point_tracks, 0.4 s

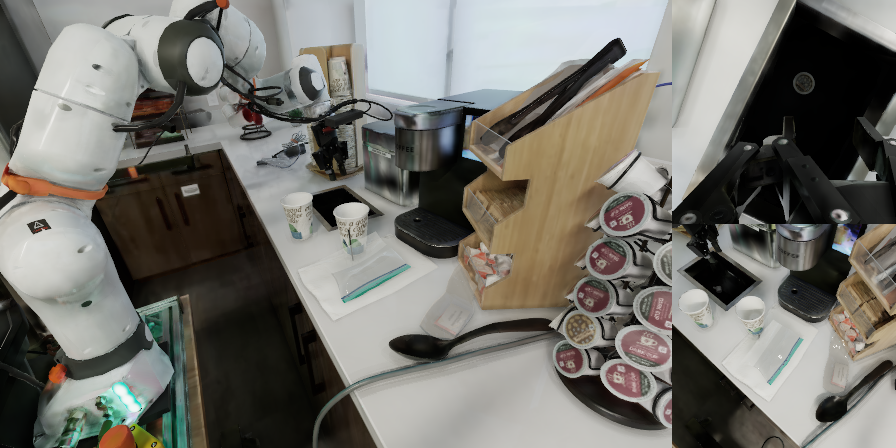R 7 -153 1029, 29 90 32, -64 43 -64, 48. Camera 477, -9 -87 -49
0: (326.9, 137.2, 0.991)
1: (344.9, 171.6, 1.050)
2: (331.1, 178.8, 1.007)

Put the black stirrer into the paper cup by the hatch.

0: (309.0, 129.8, 0.907)
1: (336.9, 162.2, 0.958)
2: (329.0, 169.9, 0.929)
